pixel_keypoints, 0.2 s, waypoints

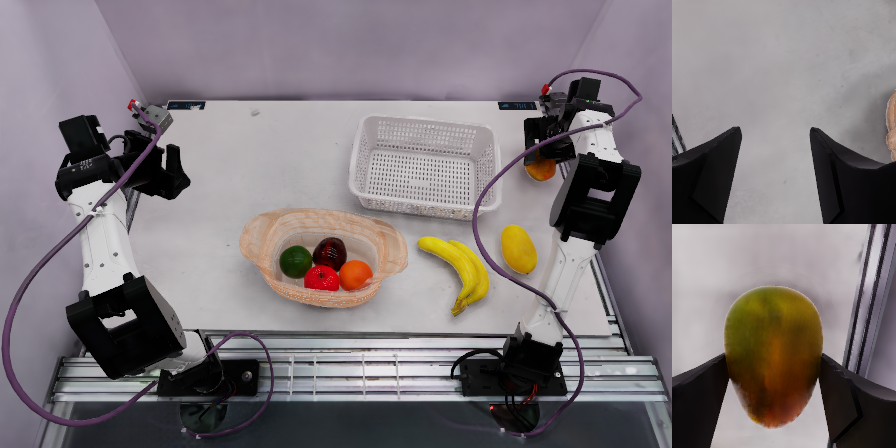R 511 -162 1106, 3 4 100, 100 -5 -3, 69. L -325 -98 882, 35 -32 88, 91 34 -24, 59. Camera 933, -2 -52 -85

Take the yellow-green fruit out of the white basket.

R722395519686411515710409518 L292450500355437499321416501
